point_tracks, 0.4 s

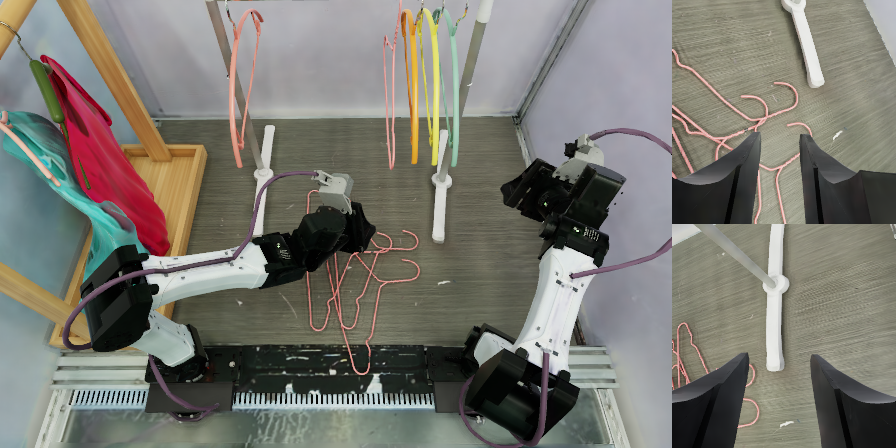R 366 -66 817, -2 -54 84, 93 30 21, 49. L 60 4 860, 56 -45 69, 81 15 -57, 30. Camera 941, -1 -49 -87
0: (545.1, 223.4, 0.716)
1: (503.8, 185.8, 0.810)
2: (532.5, 196.6, 0.824)
10: (332.1, 254.4, 0.777)
11: (374.8, 227.8, 0.846)
12: (354.6, 224.3, 0.874)

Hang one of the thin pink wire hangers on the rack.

0: (545.2, 223.3, 0.716)
1: (503.7, 185.6, 0.810)
2: (532.8, 196.6, 0.824)
10: (344.9, 274.9, 0.781)
11: (377.7, 249.1, 0.870)
12: (356.2, 243.7, 0.887)
